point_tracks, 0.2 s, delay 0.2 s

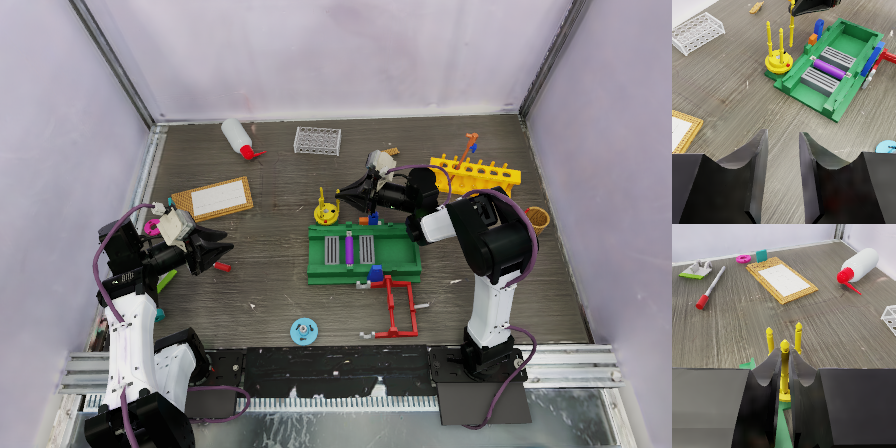R 13 -73 963, -96 -24 13, 27 -83 49, 6. L -233 33 851, 80 -42 42, 59 70 -42, 26. Camera 950, -3 -50 -87
0: (391.3, 204.9, 0.947)
1: (340.1, 197.7, 0.956)
2: (343.0, 188.8, 0.969)
10: (168.4, 266.5, 0.800)
11: (229.6, 247.7, 0.841)
12: (219.2, 231.9, 0.861)

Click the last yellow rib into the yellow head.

0: (387.3, 205.5, 0.956)
1: (337.0, 196.4, 0.963)
2: (339.3, 189.6, 0.972)
10: (168.3, 266.5, 0.800)
11: (229.7, 247.8, 0.841)
12: (219.1, 231.8, 0.861)
